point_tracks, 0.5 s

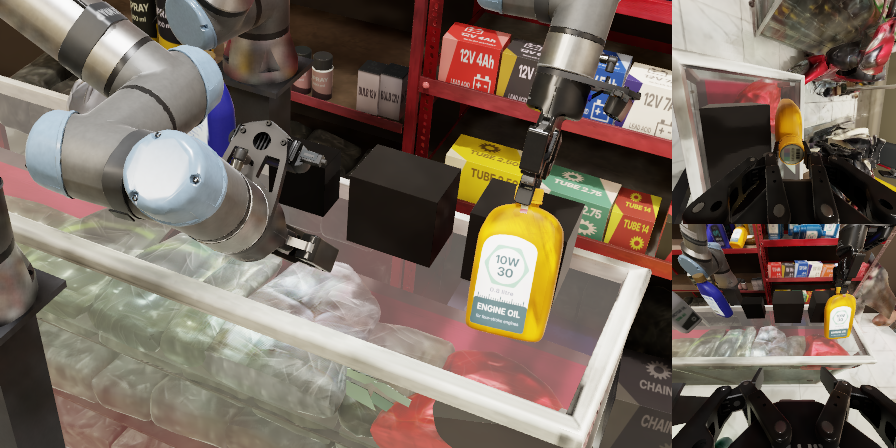R -55 29 1049, 27 23 94, 90 30 -33, 87. L 256 -37 1232, -28 95 12, -35 1 -93, 38. Camera 894, 3 -79 -61
0: (250.4, 225.6, 0.937)
1: (247.1, 235.1, 1.067)
2: (329.6, 263.7, 1.032)
10: (554.2, 110.0, 1.219)
11: (523.1, 195.9, 1.205)
12: (530.1, 196.7, 1.260)

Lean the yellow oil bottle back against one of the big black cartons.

0: (250.2, 225.6, 0.937)
1: (246.8, 235.1, 1.067)
2: (329.5, 263.8, 1.031)
10: (547.8, 109.6, 1.224)
11: (519.2, 195.4, 1.228)
12: (521.7, 195.7, 1.247)
